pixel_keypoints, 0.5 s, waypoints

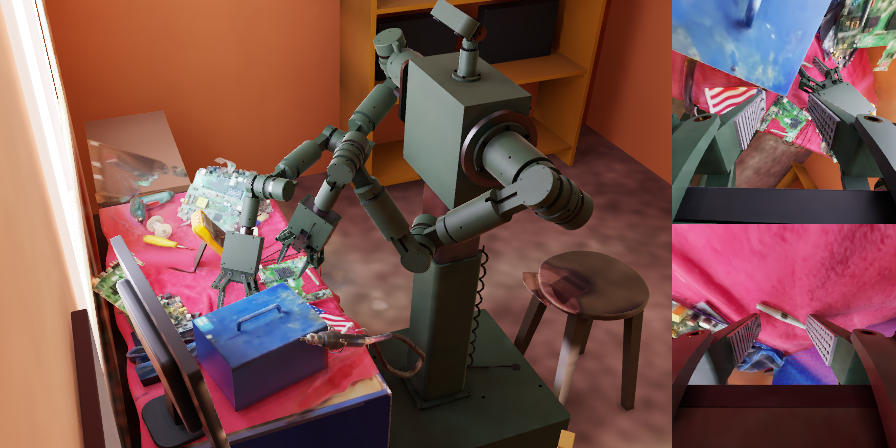R -268 236 1905, -18 98 4, 97 18 -17, 56. L -106 99 1767, -34 61 72, -81 -58 10, 51. Camera 1289, 0 -83 -56

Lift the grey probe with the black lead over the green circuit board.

R410563500396629502414633508 L471517500445550500467574500
